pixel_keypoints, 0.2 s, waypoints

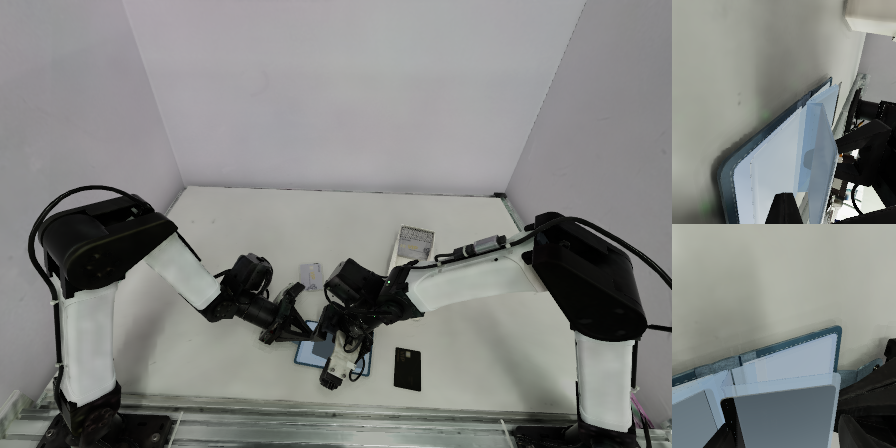R -16 247 687, -50 59 63, -84 -51 -19, 56. L -61 240 713, 85 49 20, 49 -62 -60, 0. Camera 664, 2 -76 -65

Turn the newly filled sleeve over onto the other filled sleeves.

R523638497502683495475661493 L426628503478658501473666507
